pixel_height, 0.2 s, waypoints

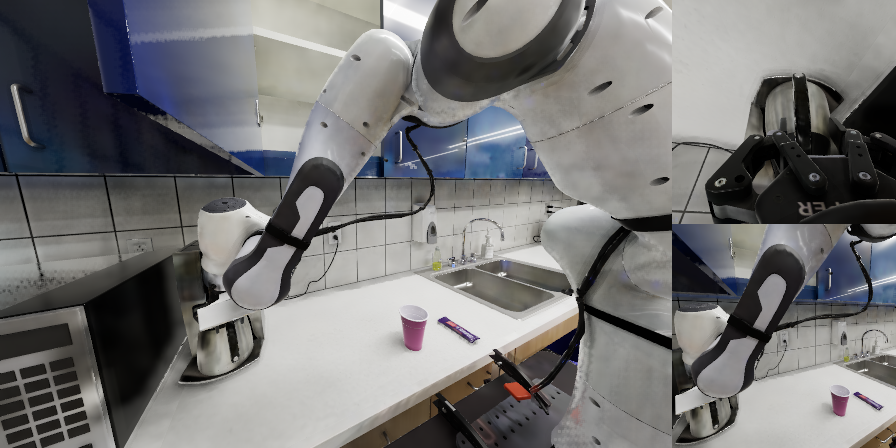R -287 311 450, -27 90 34, -78 0 -62, 52. Camera 497, 0 13 99, 100 4 0

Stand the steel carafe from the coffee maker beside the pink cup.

R229323187500500500499
